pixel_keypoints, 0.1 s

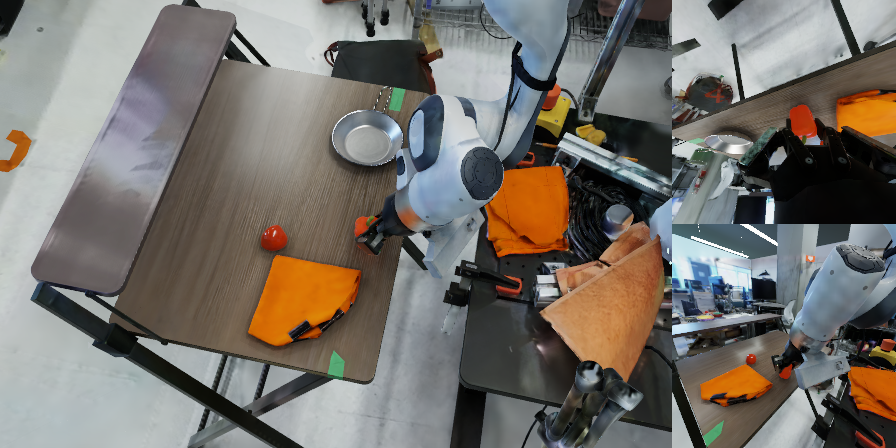R 59 12 1338, -40 23 88, -58 68 -44, 46. Camera 1173, 0 -54 -84

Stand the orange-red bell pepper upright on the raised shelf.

R567483498538501491530516504
